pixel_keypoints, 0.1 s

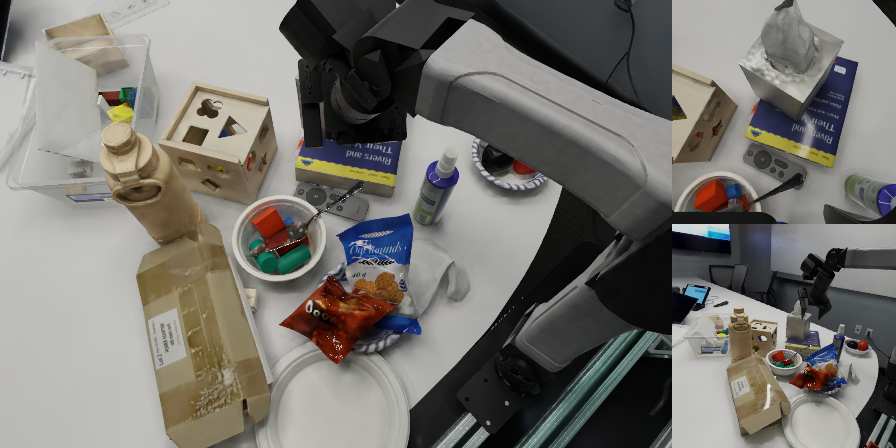R 18 -113 587, -9 -15 99, 99 -9 8, 73. Camera 701, 0 -45 -89

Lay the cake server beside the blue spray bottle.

R512373530494391535536399517
